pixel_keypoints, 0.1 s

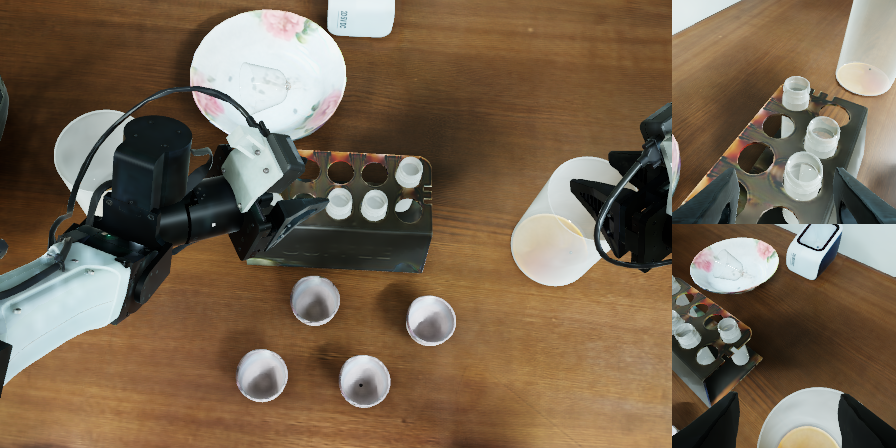R 251 -45 709, -56 -45 70, 79 -53 30, 48. L -32 -41 787, 82 -21 53, 44 84 -34, 47. Camera 856, 4 -38 -92

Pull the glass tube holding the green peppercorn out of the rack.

R869514500736458499789400501 L370486505485493505462420504
